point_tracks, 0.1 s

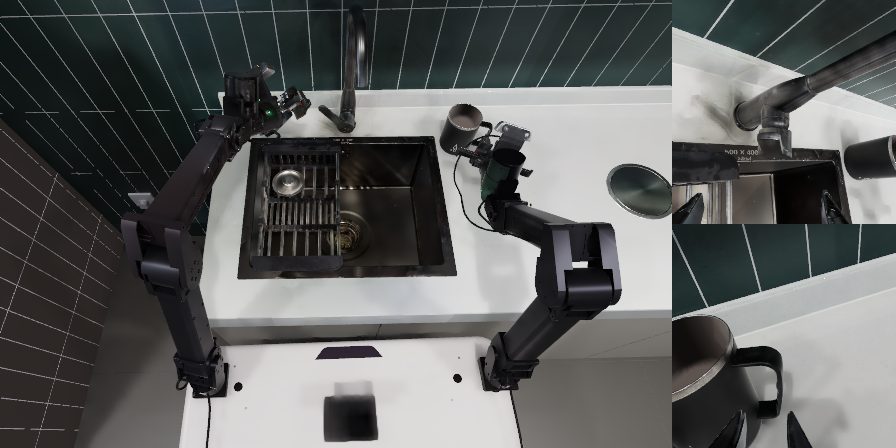R 371 -192 960, 22 -71 67, 95 31 2, 22. L -86 -257 900, 53 -38 76, 74 -23 -63, 59. Camera 869, 0 -47 -89
0: (494.3, 174.9, 0.880)
1: (483.7, 140.5, 0.960)
2: (500.3, 146.1, 0.961)
10: (261.4, 118.7, 0.809)
11: (309.7, 101.2, 0.875)
12: (285.8, 115.8, 0.925)

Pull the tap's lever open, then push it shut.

0: (494.9, 176.0, 0.877)
1: (484.2, 141.8, 0.958)
2: (501.2, 147.5, 0.958)
10: (261.4, 118.7, 0.809)
11: (309.9, 101.1, 0.875)
12: (285.7, 115.8, 0.925)
